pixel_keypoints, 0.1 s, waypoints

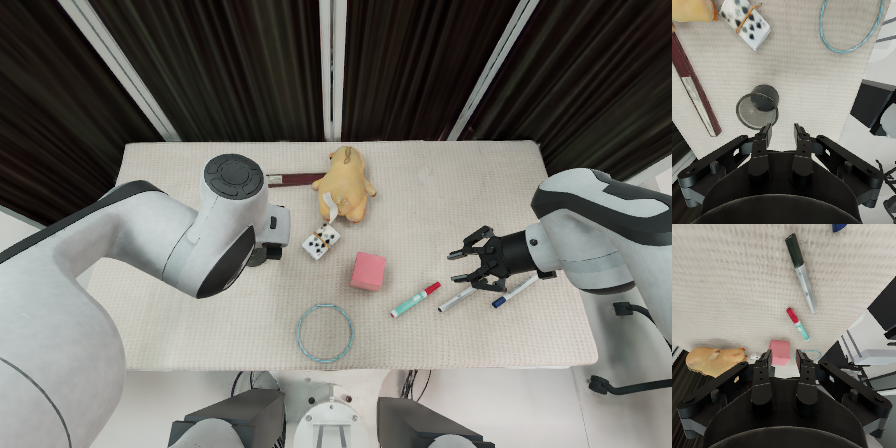R 259 91 737, -67 30 68, 5 93 -36, 38. L -203 59 707, -25 36 90, 0 93 -37, 36. Camera 848, 2 -36 -93

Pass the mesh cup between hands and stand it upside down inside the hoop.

R678548498618544503623588500 L404511516401562513405519515
